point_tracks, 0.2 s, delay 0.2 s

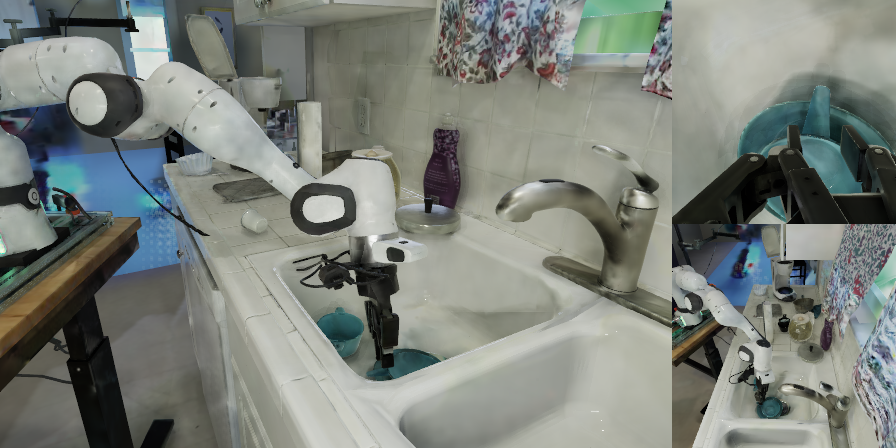R 85 233 751, 10 99 5, -16 -3 99, 34. Camera 367, 0 -93 -36
0: (377.8, 289.4, 0.745)
1: (388.6, 362.2, 0.725)
2: (380.4, 351.9, 0.778)

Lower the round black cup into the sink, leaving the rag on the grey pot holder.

0: (373.4, 267.7, 0.735)
1: (384.2, 341.0, 0.715)
2: (376.1, 332.0, 0.768)
